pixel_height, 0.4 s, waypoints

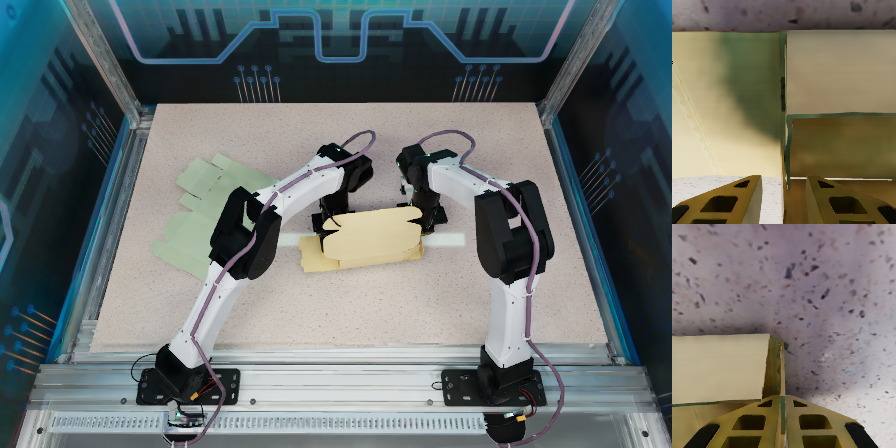R 189 930 514, 1 100 -4, 99 -1 15, 0. L 2 911 461, 4 95 -32, 99 1 15, 23. Camera 946, 0 86 50, 100 0 0

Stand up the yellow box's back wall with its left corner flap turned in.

R417233016500500500499 L337234066525499499507
